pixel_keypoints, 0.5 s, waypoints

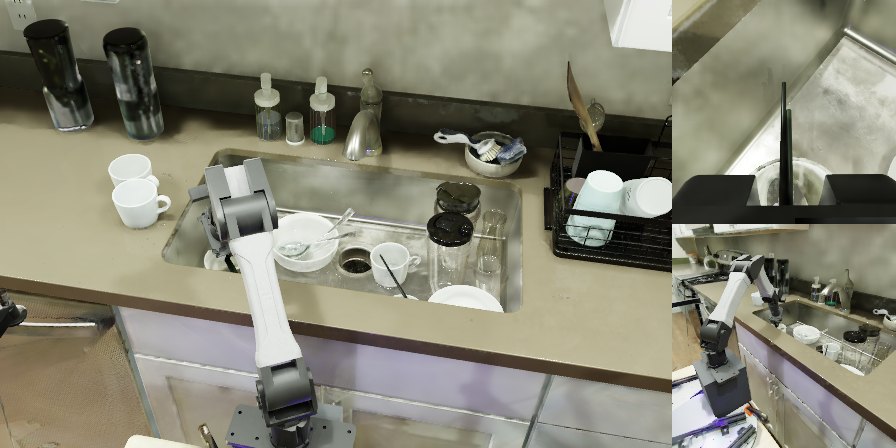R -246 73 1532, -27 25 93, 89 -30 34, 11. Camera 993, 0 -73 -68

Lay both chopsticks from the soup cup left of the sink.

R394493472382512476390508474
